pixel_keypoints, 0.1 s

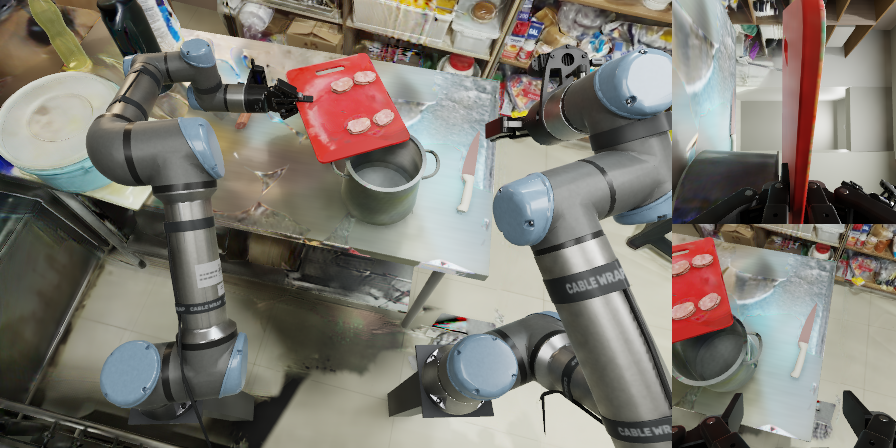R 334 -163 760, -1 -2 100, 100 -1 1, 88. L -74 -335 1111, 100 5 -4, -2 -46 -89, 9. Camera 1022, 1 -46 -89

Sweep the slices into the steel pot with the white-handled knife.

L431315504474314507475321500
